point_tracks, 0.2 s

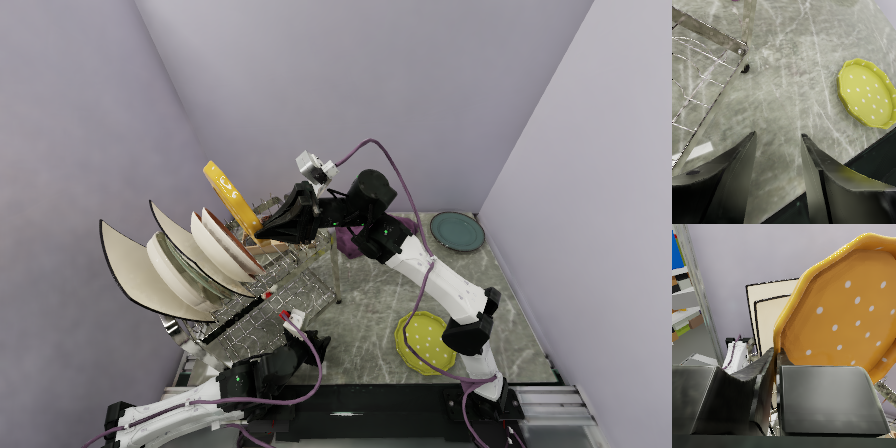R -129 9 451, -92 5 -39, -30 -72 62, 6. L -44 312 712, 53 -39 75, 83 8 -55, 44. Camera 880, -3 -67 -74
0: (326.5, 225.3, 0.497)
1: (264.5, 234.4, 0.443)
2: (262.6, 223.8, 0.458)
10: (292.2, 370.4, 0.622)
11: (329.7, 338.8, 0.694)
12: (311.4, 331.5, 0.729)

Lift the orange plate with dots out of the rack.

0: (338.3, 219.9, 0.483)
1: (273.8, 220.6, 0.441)
2: (273.6, 213.2, 0.455)
10: (292.2, 370.4, 0.621)
11: (329.7, 338.7, 0.694)
12: (311.4, 331.5, 0.729)
